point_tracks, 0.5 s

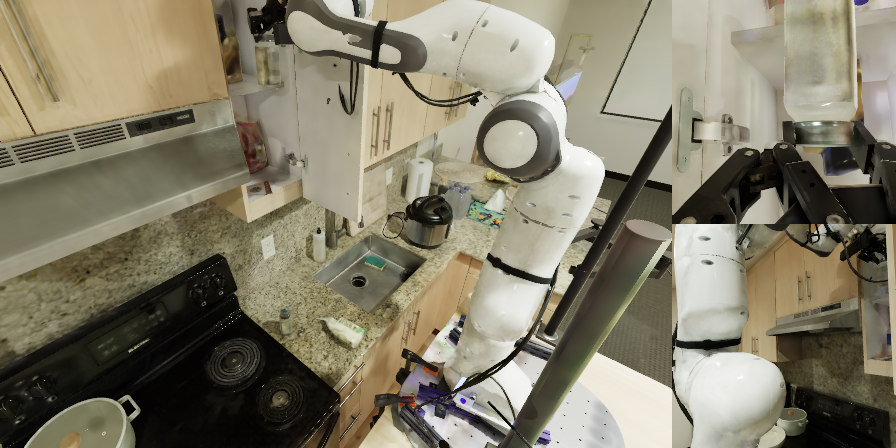R -174 -467 803, -50 3 87, -82 30 -48, 44. Camera 1150, 0 -83 -56
0: (283.4, 6.5, 0.699)
1: (277.9, 35.9, 0.819)
2: (253.9, 36.3, 0.787)

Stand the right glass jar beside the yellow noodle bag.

0: (257.3, 2.7, 0.753)
1: (245.5, 30.6, 0.859)
2: (236.8, 30.9, 0.846)
